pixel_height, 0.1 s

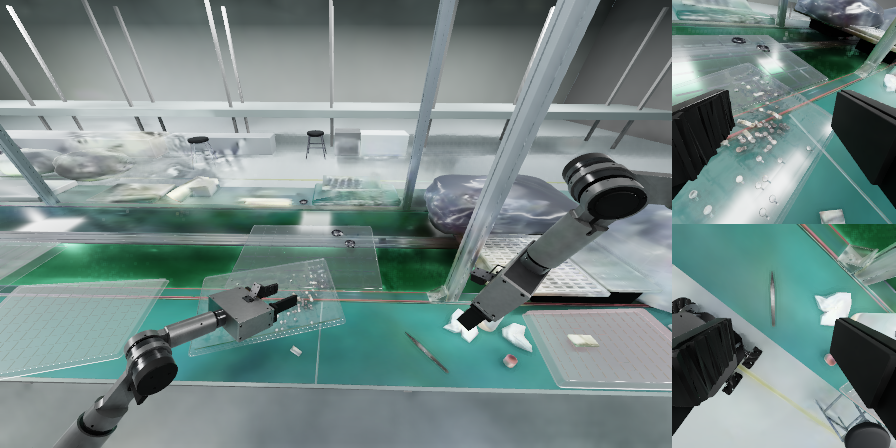R 295 418 291, -12 98 17, 79 -1 61, 72. L -144 513 404, 63 39 67, 77 -18 -61, 72. Base. Camera 639, 0 57 82, 100 0 0

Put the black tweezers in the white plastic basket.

R476310221500500500499 L282295126500500500499 B507507501
